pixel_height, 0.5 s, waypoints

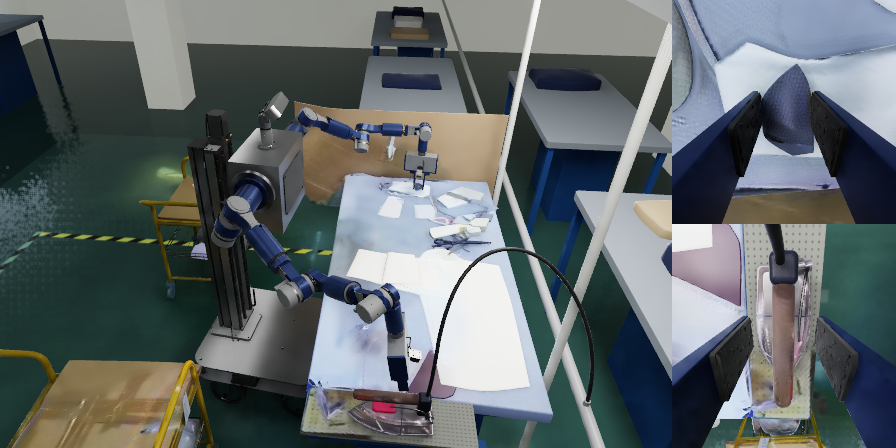R 180 1107 885, 18 98 -2, -10 0 -100, 47. L 404 1243 2144, 0 100 0, -97 1 25, 36. Base. Head 6 52. Camera 1284, 0 56 83, 100 0 0

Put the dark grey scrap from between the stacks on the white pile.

R403379178500500500499 L419187037501500500517 B500500500 E500500
